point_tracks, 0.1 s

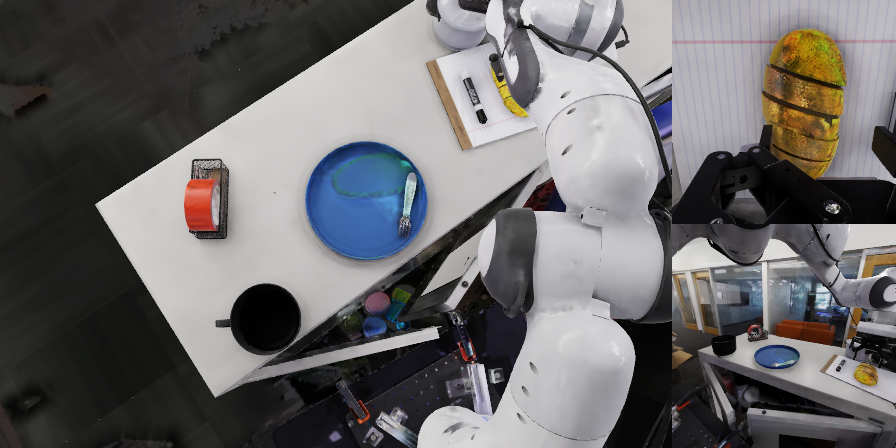R 373 -311 1026, -1 24 97, -95 31 -8, 81. Camera 994, 0 -22 -97
0: (542.2, 36.6, 0.910)
1: (540.8, 65.1, 1.031)
2: (495.4, 79.0, 1.022)

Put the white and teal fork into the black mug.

0: (516.0, 57.9, 0.878)
1: (518.5, 92.5, 0.994)
2: (472.1, 100.4, 0.989)
